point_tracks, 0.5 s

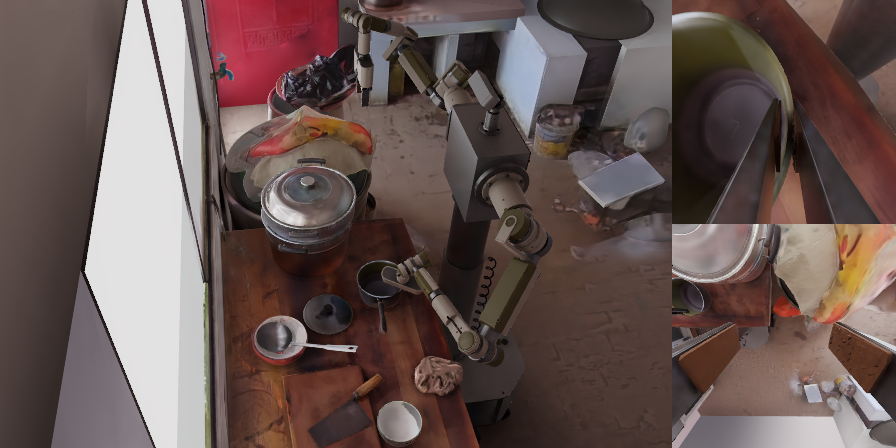R 100 -479 2453, 0 72 70, -17 -69 71, 84. L 246 231 2400, 10 26 96, 92 34 -19, 6. Camera 1932, 0 -72 -70
0: (363.6, 68.2, 2.370)
1: (365.4, 104.1, 2.417)
2: (359.8, 88.9, 2.490)
10: (403.0, 281.1, 2.285)
11: (406.4, 288.2, 2.397)
12: (399.7, 285.7, 2.402)

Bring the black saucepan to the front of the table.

10: (402.6, 283.8, 2.295)
11: (405.2, 290.5, 2.408)
12: (400.1, 288.6, 2.412)
